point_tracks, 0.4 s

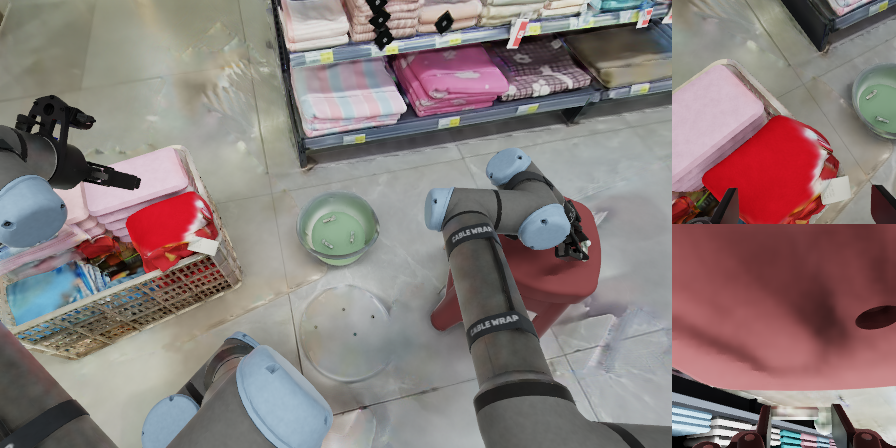R 542 52 797, 74 51 43, 32 -83 45, 44. L -422 -88 702, 14 3 99, 96 24 -14, 87. Camera 1171, 0 -49 -87
0: (555.4, 219.4, 0.746)
1: (581.5, 260.3, 0.783)
2: (581.7, 235.4, 0.812)
10: (64.4, 166.7, 0.583)
11: (143.2, 184.7, 0.694)
12: (94.9, 172.4, 0.709)

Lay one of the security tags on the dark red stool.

0: (555.4, 222.1, 0.751)
1: (582.2, 255.0, 0.795)
2: (582.0, 245.7, 0.807)
